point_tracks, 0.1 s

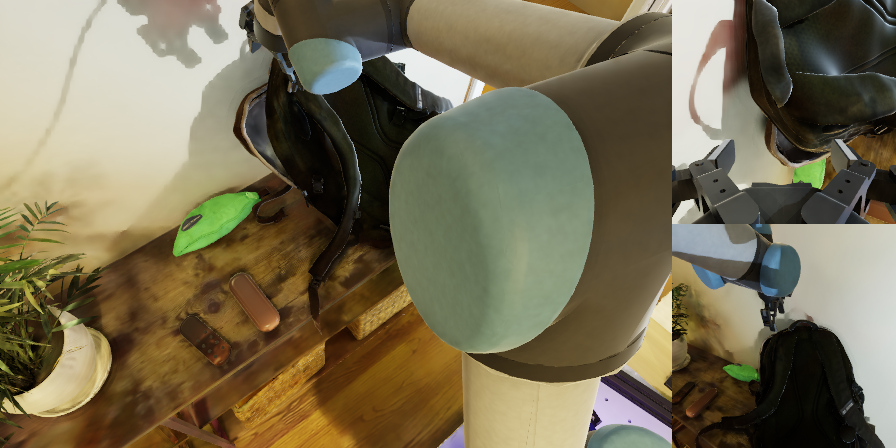R -105 -267 799, -20 17 97, 69 72 1, 85. Camera 1226, 0 -49 -87
0: (279.9, 26.0, 0.683)
1: (252.8, 44.6, 0.799)
2: (295.6, 89.3, 0.800)

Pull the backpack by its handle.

0: (305.7, -19.5, 0.639)
1: (271.3, 14.3, 0.754)
2: (324.4, 52.9, 0.755)
